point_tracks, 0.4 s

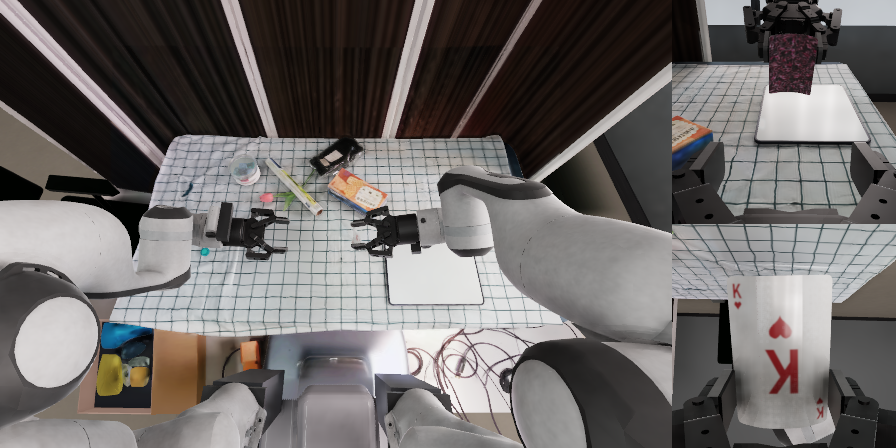R 56 29 704, -95 12 29, 0 93 -38, 51. L -138 31 719, 97 8 21, 1 92 -40, 72. Camera 865, 0 -40 -92
0: (403.7, 229.7, 0.669)
1: (356.7, 222.6, 0.717)
2: (357.6, 247.8, 0.690)
10: (238.1, 232.3, 0.694)
11: (283.8, 251.6, 0.701)
12: (285.9, 219.8, 0.738)

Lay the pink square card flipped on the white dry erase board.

0: (414.2, 234.1, 0.662)
1: (370.7, 237.7, 0.730)
2: (371.3, 248.6, 0.718)
10: (218.8, 227.6, 0.685)
11: (263.4, 251.5, 0.720)
12: (266.8, 220.7, 0.757)
